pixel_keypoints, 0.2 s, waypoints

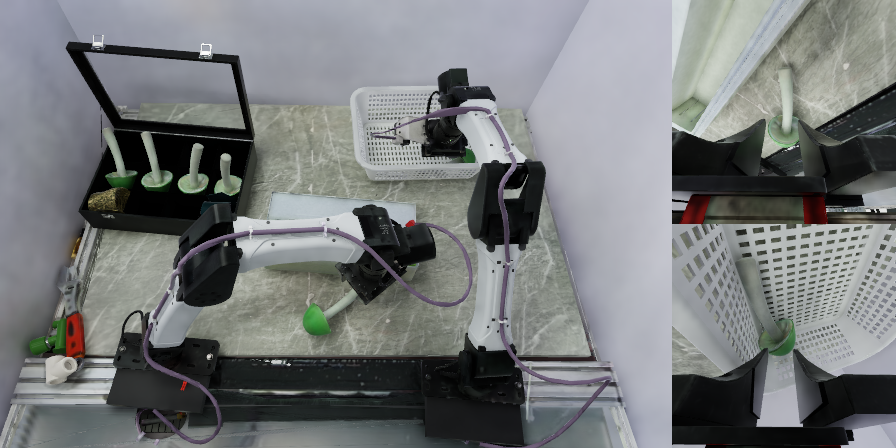R 277 -181 1075, -2 20 98, 0 -98 20, 32. L 38 122 891, 0 28 96, 61 76 -22, 42. Camera 939, 2 -50 -87

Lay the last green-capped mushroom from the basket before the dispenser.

R632351479616391485615363480 L518579503525613503503575502
